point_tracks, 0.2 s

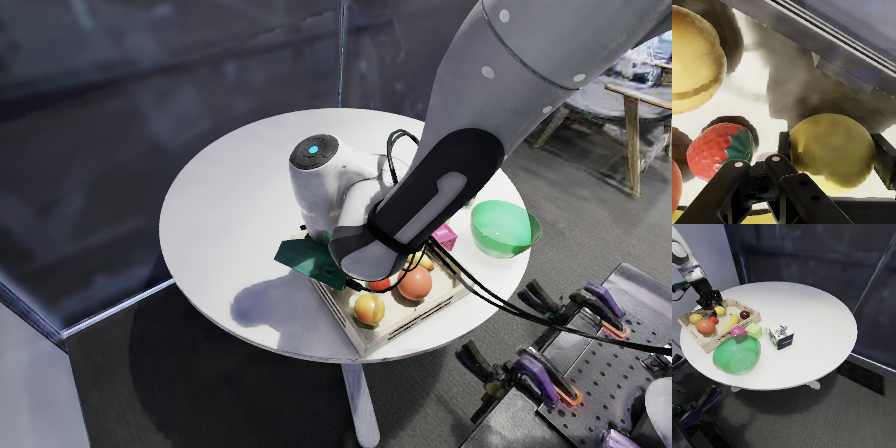R 13 94 729, 12 56 82, -86 -35 37, 60. Camera 613, 2 -71 -70
0: (335.2, 238.2, 0.631)
1: (358.4, 275.0, 0.715)
2: (326.5, 260.2, 0.744)

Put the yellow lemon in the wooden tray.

0: (333.7, 237.5, 0.636)
1: (347.7, 270.0, 0.728)
2: (332.2, 262.2, 0.743)
